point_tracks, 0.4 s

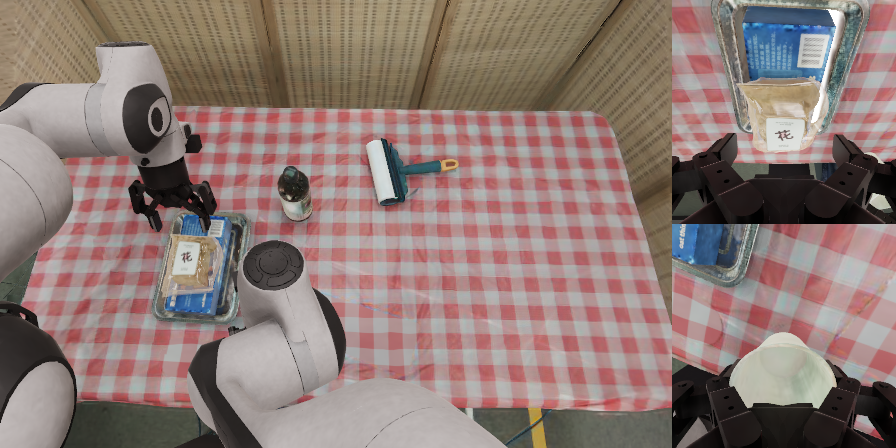R -121 210 731, -15 50 85, 94 -20 28, 66. L -295 6 760, 1 79 62, 100 1 -3, 85. Camera 863, 0 -36 -93
0: (271.3, 318.3, 0.629)
1: (247.2, 344.4, 0.719)
2: (293.2, 331.3, 0.744)
10: (164.7, 173.0, 0.687)
11: (208.9, 227.6, 0.759)
12: (155.0, 226.8, 0.762)

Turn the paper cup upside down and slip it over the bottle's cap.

0: (295.0, 293.9, 0.600)
1: (250.1, 337.5, 0.656)
2: (295.0, 322.9, 0.706)
10: (142.0, 170.7, 0.664)
11: (195.4, 230.0, 0.702)
12: (149.9, 232.5, 0.739)
